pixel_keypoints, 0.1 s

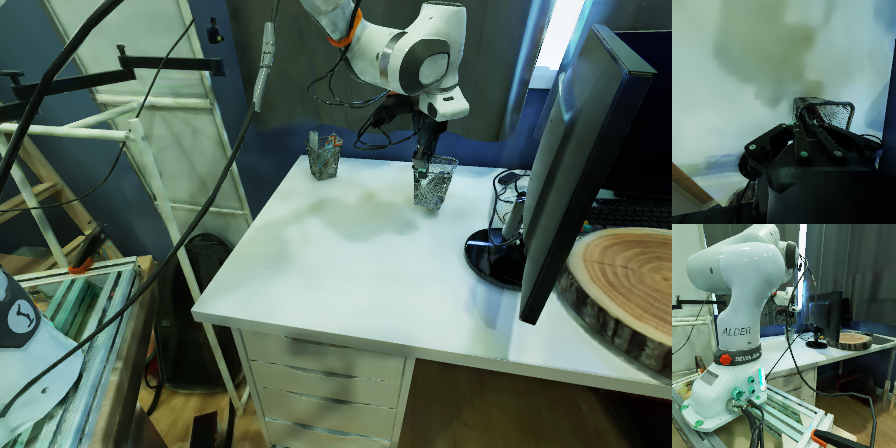R 209 -122 788, 8 74 67, 47 -62 63, 5. Camera 483, -1 -82 -57

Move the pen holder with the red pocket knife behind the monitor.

R589362431582439440584433435
